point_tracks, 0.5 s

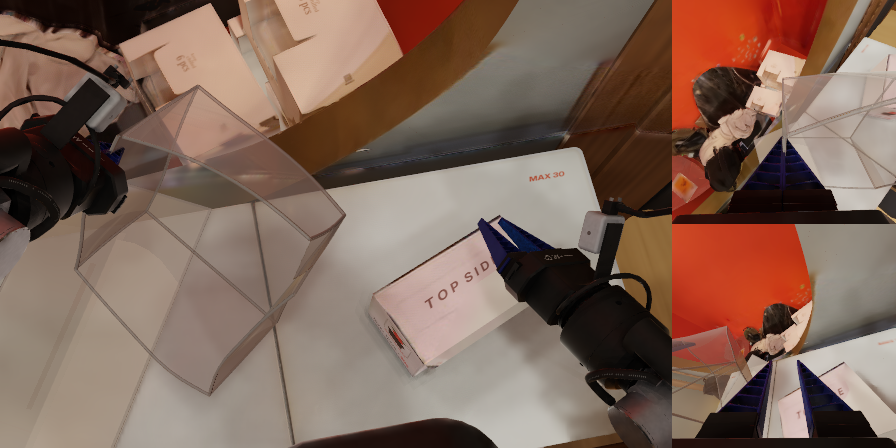R 193 1 931, -50 -66 56, 77 -3 64, 37. L -245 -83 866, 27 -30 91, 77 64 -1, 2. Camera 1168, 0 -31 -95
0: (561.3, 295.4, 0.864)
1: (480.3, 225.2, 0.913)
2: (510.3, 223.7, 0.950)
10: (52.7, 176.8, 0.756)
11: (125.0, 156.7, 0.866)
12: (109.9, 144.1, 0.866)

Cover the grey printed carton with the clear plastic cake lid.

0: (561.4, 295.2, 0.864)
1: (480.7, 225.1, 0.913)
2: (510.0, 223.5, 0.949)
10: (71.3, 206.3, 0.756)
11: (145.9, 153.2, 0.847)
12: (130.2, 145.0, 0.849)
